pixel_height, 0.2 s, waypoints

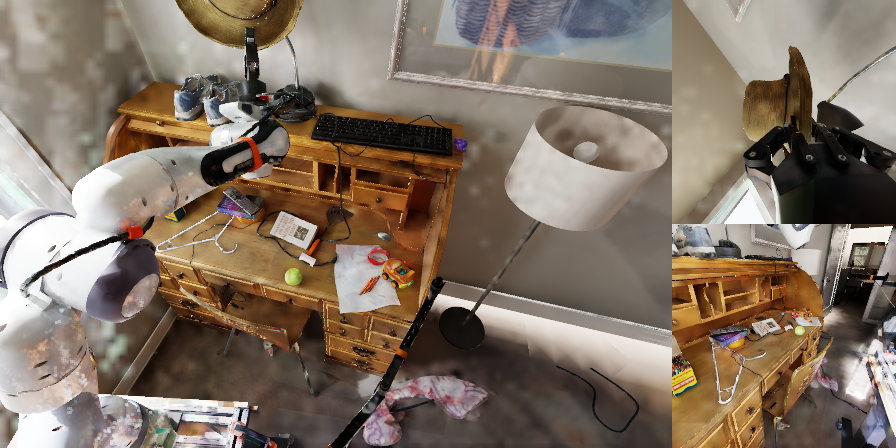R -212 282 866, -2 -78 63, -29 61 74, 22. Camera 1028, 0 75 66, 100 0 0

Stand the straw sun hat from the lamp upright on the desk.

R245037750503503492478
